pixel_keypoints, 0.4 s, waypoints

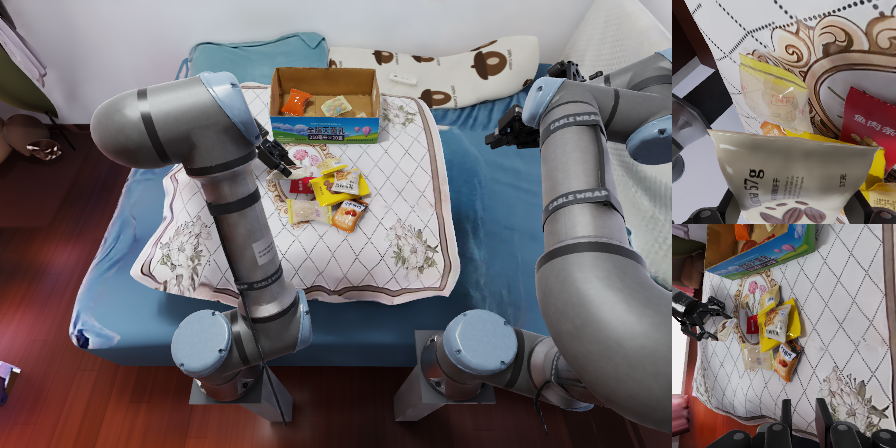R 335 -176 811, -63 20 75, 76 33 56, 20. L -125 -149 1077, 72 67 19, 11 -39 92, 72. Camera 931, -2 -53 -85

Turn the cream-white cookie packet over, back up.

R716342500650369498662384502 L401371508430424500434407490
